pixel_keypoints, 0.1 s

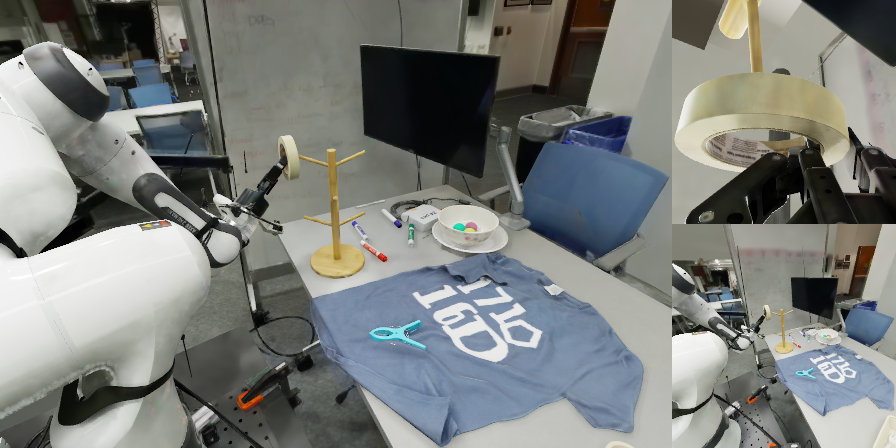R -140 -165 948, 54 -81 23, -29 7 95, 22. Camera 637, -5 -87 -50

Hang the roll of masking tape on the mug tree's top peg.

R436468513463414524462416502
